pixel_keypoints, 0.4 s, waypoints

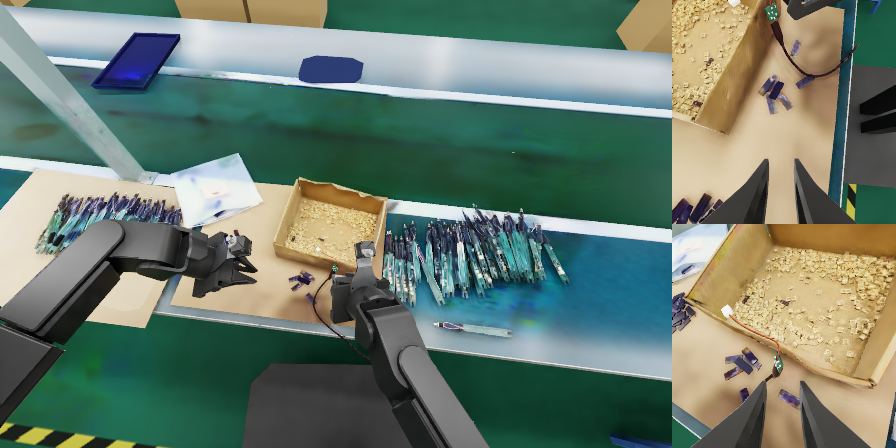R 11 107 575, -36 -24 90, 93 -6 36, 25. L -162 98 567, 62 35 70, 7 87 -49, 19. Base. Camera 620, 0 -49 -87

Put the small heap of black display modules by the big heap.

R531623536493582530516576531 L355550501414593498416560503 B500500500
